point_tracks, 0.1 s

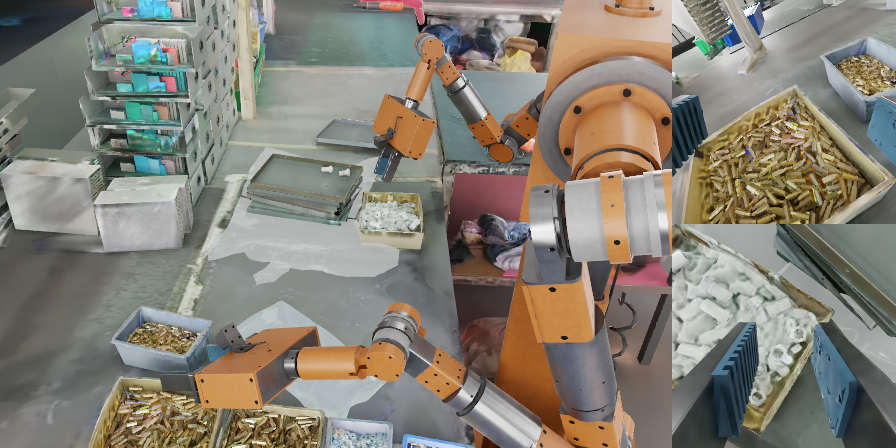R 109 -117 1360, -33 87 37, -41 -49 77, 28. L -195 196 823, -88 13 46, 44 -19 88, 88. Camera 760, 0 -83 -55
0: (403.5, 123.6, 1.315)
1: (389.1, 177.1, 1.341)
2: (379.1, 168.2, 1.379)
10: (265.9, 364.5, 0.767)
11: (218.4, 351.2, 0.870)
12: (167.7, 382.8, 0.775)

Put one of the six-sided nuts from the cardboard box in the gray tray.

0: (420.3, 135.0, 1.321)
1: (405.1, 188.2, 1.342)
2: (392.5, 179.0, 1.377)
10: (266.1, 364.8, 0.769)
11: (218.7, 351.6, 0.872)
12: (168.1, 383.2, 0.778)
